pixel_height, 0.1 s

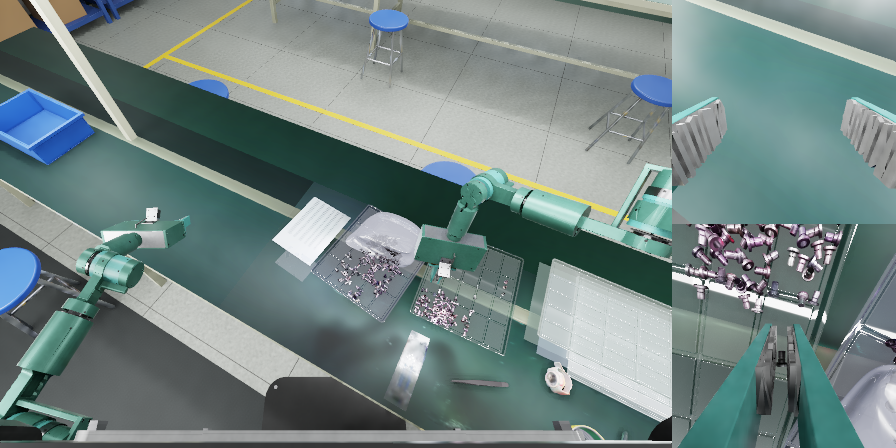R 276 809 367, -5 98 -19, -97 0 23, 8. L -457 738 501, 2 65 76, 100 -2 -1, 80. Base. Camera 842, 0 83 56, 100 0 0

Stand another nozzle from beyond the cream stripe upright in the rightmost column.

R436277035500547500495 L171221104 B500500500
